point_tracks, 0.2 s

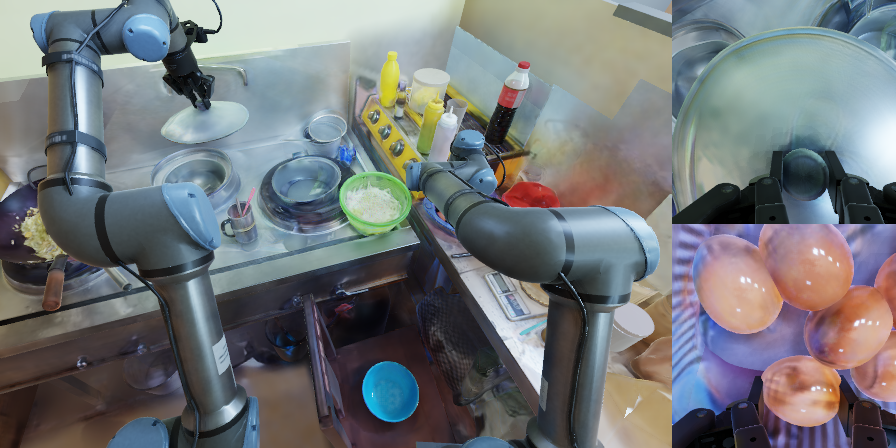R 361 -23 1142, 0 67 74, 45 67 -60, 48. L -369 -331 923, 5 47 88, 98 16 -14, 30. Camera 859, 0 -67 -74
0: (451.5, 191.1, 1.053)
1: (436.0, 210.8, 1.163)
2: (448.8, 224.0, 1.122)
10: (181.6, 64.6, 0.817)
11: (209.8, 104.5, 0.919)
12: (193.2, 102.5, 0.927)

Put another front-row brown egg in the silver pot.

0: (452.6, 187.6, 1.042)
1: (439.0, 210.0, 1.145)
2: (447.6, 218.8, 1.118)
10: (181.5, 64.6, 0.817)
11: (204.9, 103.9, 0.921)
12: (198.1, 103.1, 0.924)
